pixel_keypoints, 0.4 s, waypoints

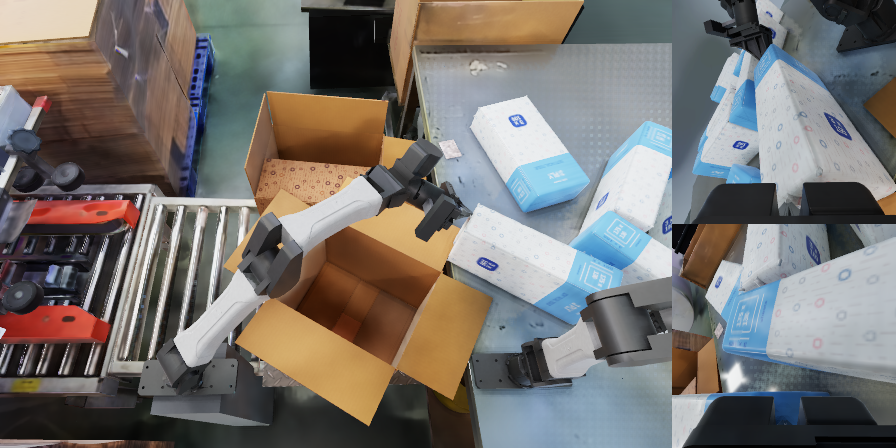R 565 139 795, -8 -45 89, 63 67 39, 0. L 288 -27 864, 88 44 18, -47 75 47, 0. Camera 1212, 0 -48 -88

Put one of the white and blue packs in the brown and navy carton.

R820665454764600463767611464 L591452466635503454641492454
